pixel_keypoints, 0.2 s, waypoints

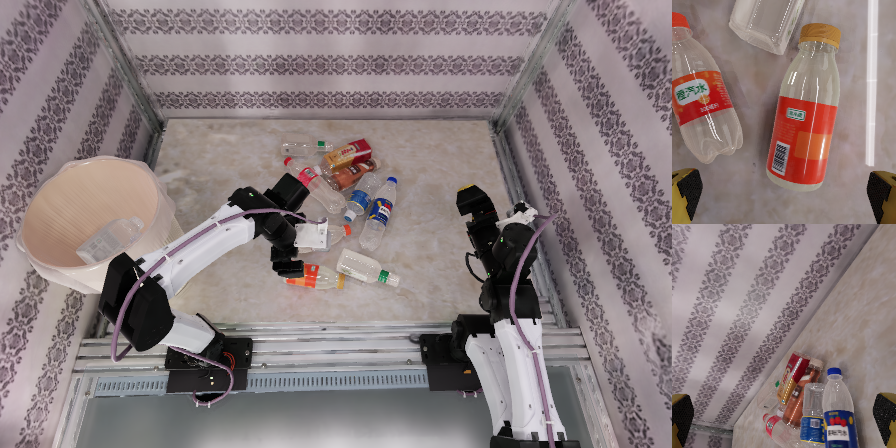R 297 -47 823, -9 -77 64, 49 52 70, 93. L -82 66 887, 32 42 85, 0 90 -45, 84. Camera 950, 2 -49 -87

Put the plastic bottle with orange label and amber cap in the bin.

R654534500628445497640490503 L447519514465582507470527508
